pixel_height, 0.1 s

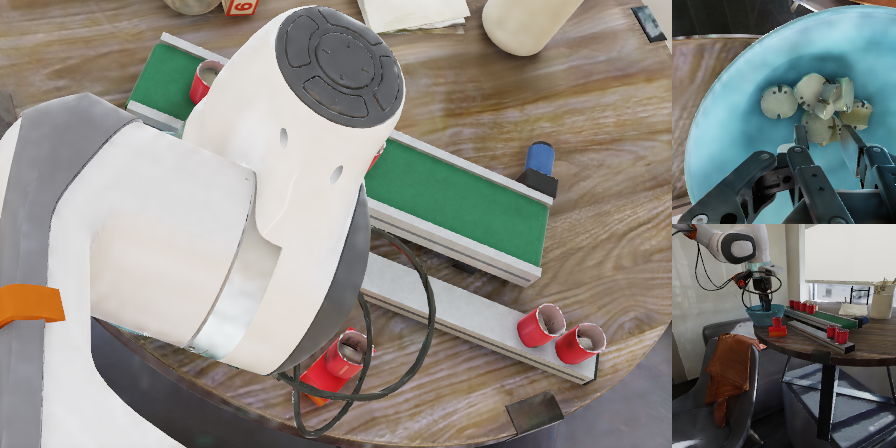R 74 674 313, -12 99 12, -87 -16 46, 32. Camera 711, 28 85 45, 95 -31 0

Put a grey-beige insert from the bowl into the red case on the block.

R162247032500500500499
